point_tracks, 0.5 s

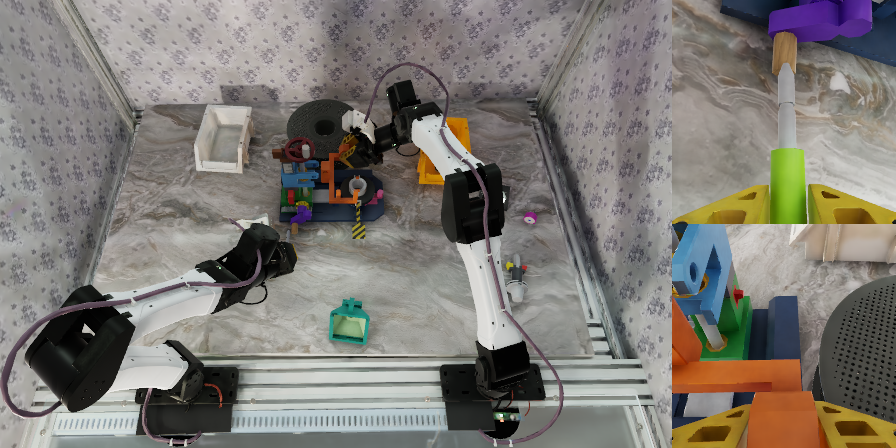R 19 -167 1056, -87 26 43, -1 -87 50, 20. L -113 66 981, 33 -17 93, 89 -28 -37, 13. Camera 947, -1 -49 -87
0: (390.5, 136.6, 1.004)
1: (344.3, 160.5, 1.046)
2: (344.0, 147.3, 1.066)
10: (258.0, 268.5, 0.870)
11: (291.2, 252.1, 0.975)
12: (278.6, 255.9, 0.988)

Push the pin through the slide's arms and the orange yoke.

0: (390.6, 137.5, 1.005)
1: (344.4, 159.0, 1.050)
2: (344.2, 150.5, 1.063)
10: (264.6, 256.5, 0.858)
11: (299.1, 236.8, 0.958)
12: (292.0, 239.7, 0.967)
